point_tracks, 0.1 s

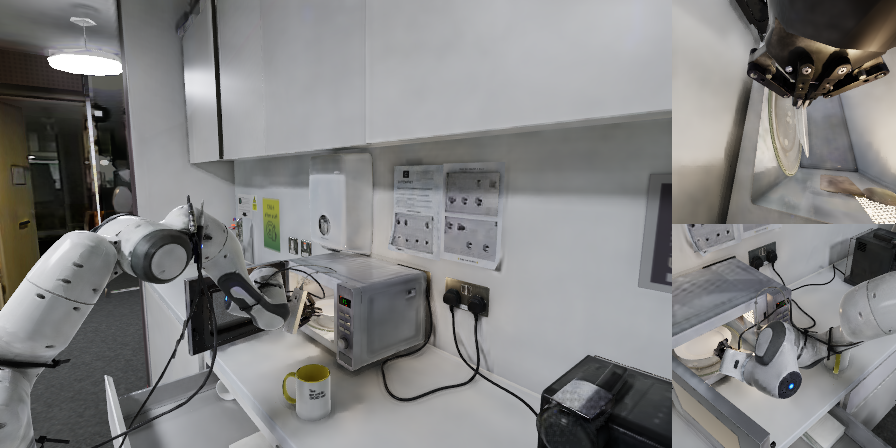R -60 302 1256, 73 27 63, 27 -96 10, 4. Camera 561, 0 -99 -13
0: (290.5, 307.7, 1.180)
1: (317.7, 315.6, 1.255)
2: (319.6, 308.6, 1.257)

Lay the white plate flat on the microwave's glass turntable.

0: (294.6, 306.0, 1.193)
1: (320.3, 315.5, 1.267)
2: (322.3, 309.7, 1.270)
